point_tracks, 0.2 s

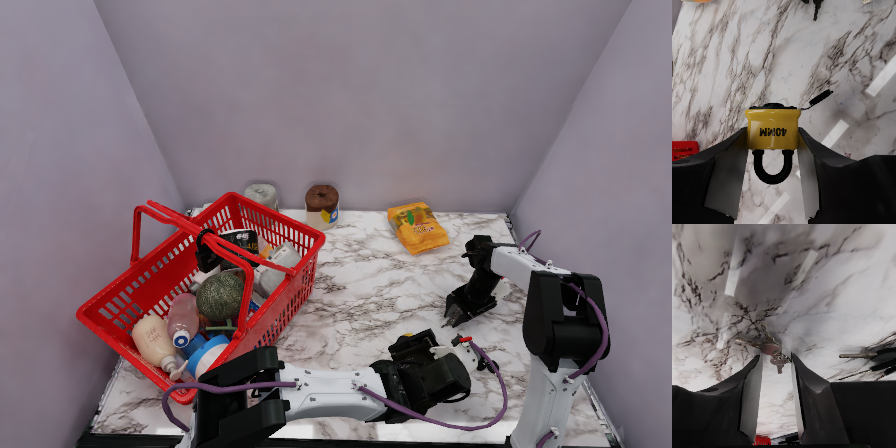R 319 253 890, -3 72 70, 46 63 -63, 28. L 168 278 744, 37 -20 91, 52 85 -2, 44. Camera 826, 1 -70 -72
0: (469.1, 292.9, 0.806)
1: (449.1, 311.4, 0.905)
2: (461.5, 325.9, 0.875)
10: (400.8, 382.0, 0.635)
11: (418.4, 360.3, 0.743)
12: (403.4, 335.8, 0.744)

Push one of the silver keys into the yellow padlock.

0: (468.9, 292.8, 0.806)
1: (448.7, 311.3, 0.904)
2: (461.0, 325.8, 0.874)
10: (400.7, 382.0, 0.634)
11: (416.7, 357.6, 0.743)
12: (405.0, 338.5, 0.744)
